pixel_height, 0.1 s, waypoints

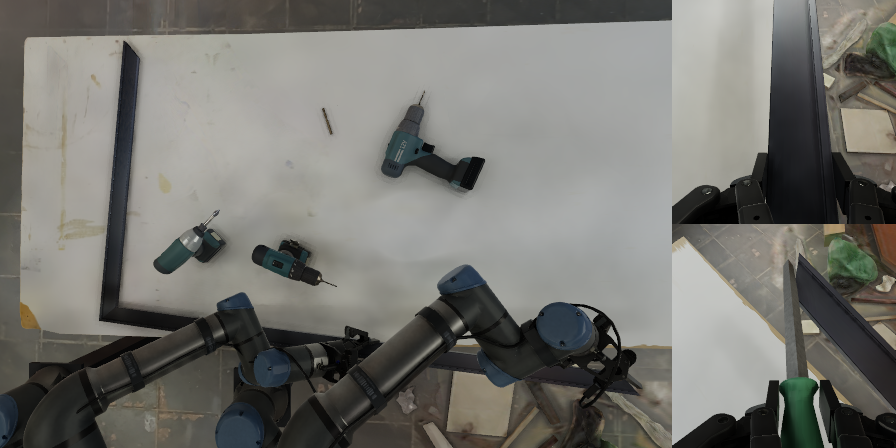R 468 977 -259, 52 79 -32, -65 11 -75, 29. L 9 1111 -319, 73 68 -6, -8 0 -100, 45. Camera 1199, -8 100 0, 100 8 0

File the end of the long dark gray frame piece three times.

R597352211500500500471 L373351087500500501460
